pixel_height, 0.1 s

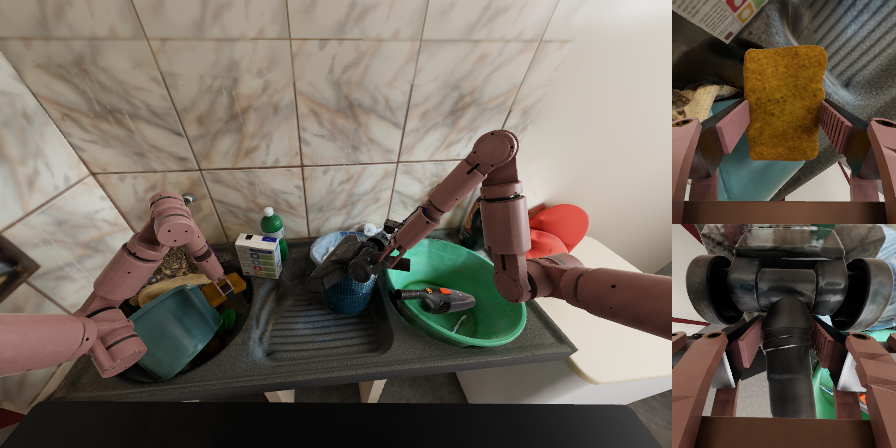R 106 431 374, -44 90 6, 42 14 90, 44. L -328 580 408, -1 99 13, 71 9 -70, 61. Base. Camera 804, 0 63 77, 100 0 0

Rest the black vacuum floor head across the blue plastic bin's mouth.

R378263372500500500456 L225288224500500500494 B500500500
